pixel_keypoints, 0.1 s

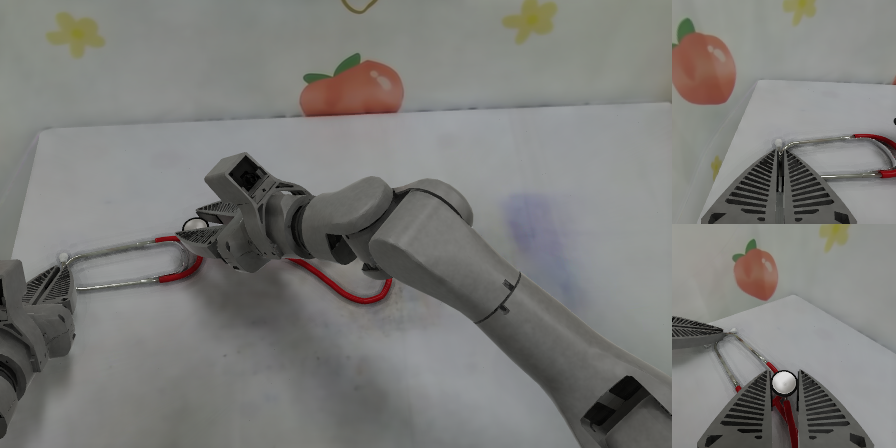R -185 3 929, -66 0 75, 53 -70 47, 34. L -363 68 924, -7 -37 93, 100 -7 5, 5. Camera 828, 0 -55 -84

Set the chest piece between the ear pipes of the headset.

R370507492312523495320506478 L196645500234576500218578500
